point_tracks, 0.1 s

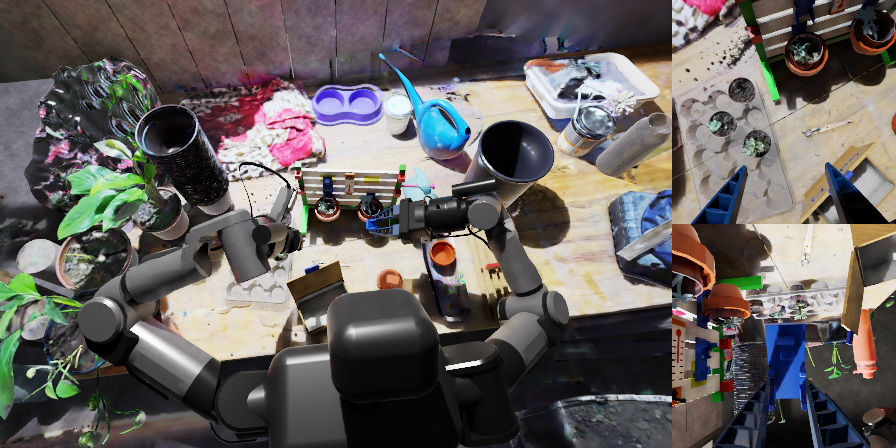R 100 3 995, -87 14 47, -9 89 -44, 28. L -122 27 935, 16 -7 99, 95 28 -13, 60. Camera 1137, -2 -39 -92
0: (418.1, 218.6, 0.938)
1: (374.4, 217.3, 1.005)
2: (373.5, 233.5, 0.984)
10: (271.0, 240.1, 0.817)
11: (301.9, 239.5, 0.930)
12: (271.9, 230.3, 0.940)

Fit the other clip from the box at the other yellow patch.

0: (419.9, 214.0, 0.933)
1: (377.0, 219.4, 1.000)
2: (378.1, 226.8, 0.998)
10: (271.0, 240.1, 0.817)
11: (301.9, 239.5, 0.930)
12: (271.8, 230.3, 0.940)
